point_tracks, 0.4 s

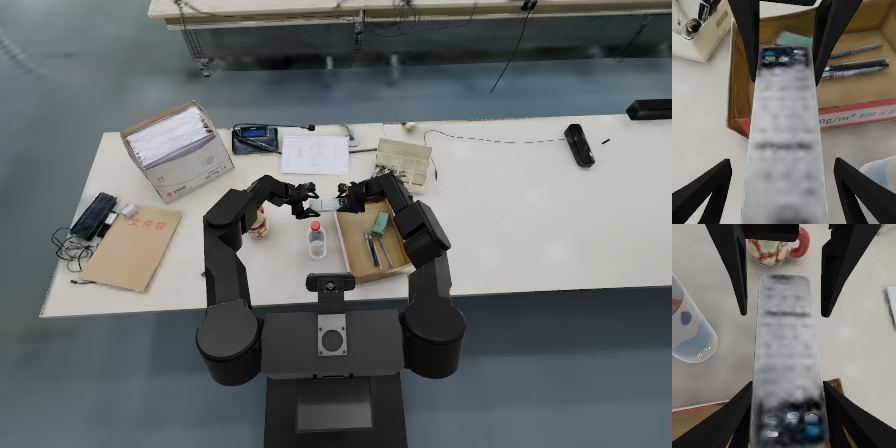R 12 -73 1324, -76 27 59, -4 -93 37, 48. L -72 -67 1329, 78 24 57, 7 88 -46, 74. Camera 1275, 0 -47 -88
0: (365.7, 193.8, 1.253)
1: (339.8, 212.6, 1.312)
2: (339.0, 195.9, 1.337)
10: (288.8, 196.7, 1.260)
11: (317.2, 217.0, 1.307)
12: (316.1, 195.1, 1.351)

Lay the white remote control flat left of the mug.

0: (366.1, 193.8, 1.253)
1: (339.9, 207.2, 1.320)
2: (339.6, 201.1, 1.329)
10: (289.6, 197.0, 1.261)
11: (317.7, 210.8, 1.320)
12: (317.3, 201.8, 1.338)
